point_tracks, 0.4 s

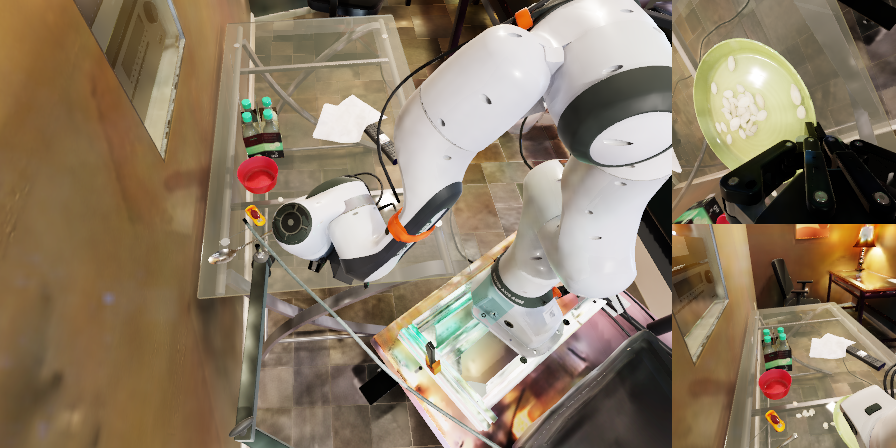R -17 61 920, 15 18 97, -37 92 -11, 3. Camera 898, 0 -53 -85
0: (319.6, 242.3, 0.803)
1: (330.9, 244.4, 0.921)
2: (327.4, 253.2, 0.919)

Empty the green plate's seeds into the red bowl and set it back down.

0: (296.0, 222.7, 0.795)
1: (306.0, 231.2, 0.913)
2: (303.2, 238.9, 0.908)
